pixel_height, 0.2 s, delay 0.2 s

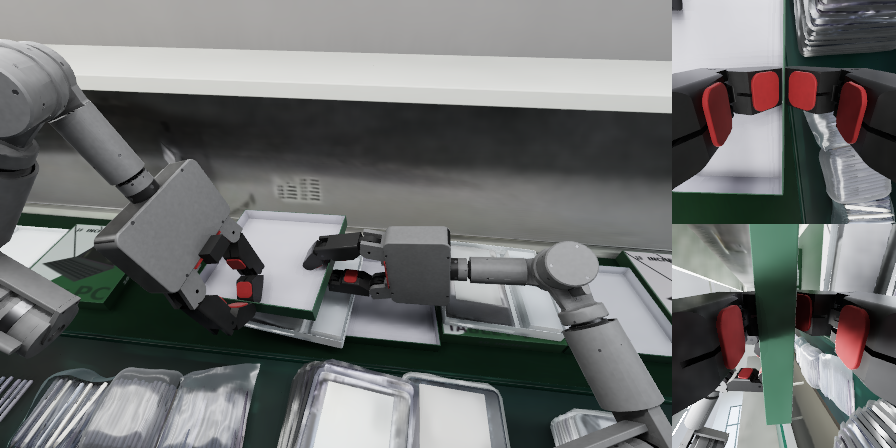R -62 520 450, -95 21 23, 21 98 -4, 3. L -162 529 346, 33 94 -2, -27 8 -96, 2. Base. Head 0 42. Camera 715, 0 67 74, 100 0 0

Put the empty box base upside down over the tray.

R304263197499500500497 L251309187500499501498 B500500500 E500500
